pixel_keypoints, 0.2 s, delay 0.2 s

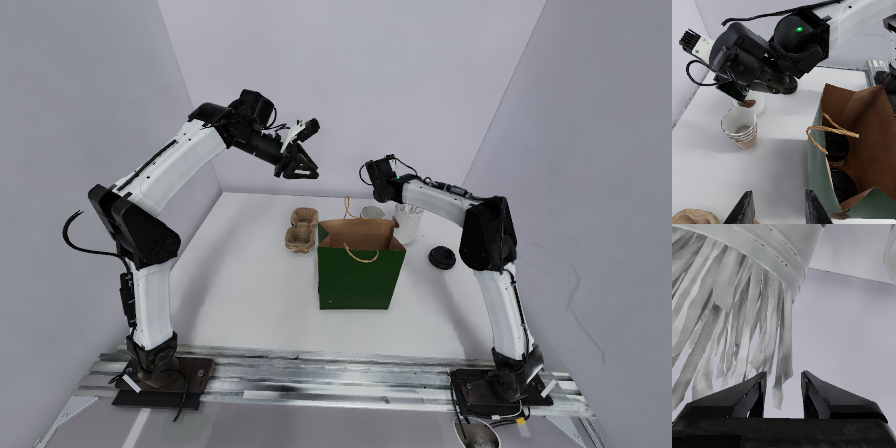R 214 -129 864, 42 -21 88, -90 4 44, 25. L -57 -134 613, 84 33 43, 11 66 -74, 30. Camera 696, 3 -74 -67

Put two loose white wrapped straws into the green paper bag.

R553450504567444503551446507 L432388500478428504477415495
